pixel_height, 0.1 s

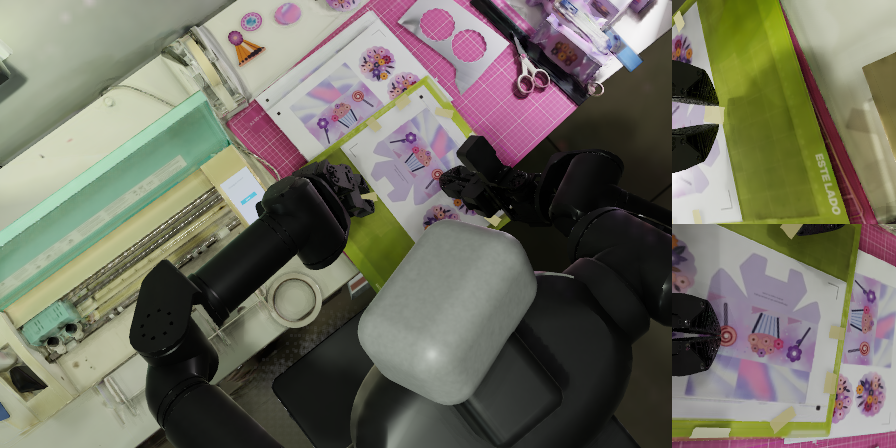R 211 1299 318, -42 83 36, 65 0 76, 0. L 59 1273 275, 39 91 12, -31 0 95, 17. Camera 1317, 0 98 17, 100 0 0

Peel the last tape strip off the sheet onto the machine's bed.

R446179015499500499500 L367196047500500500483
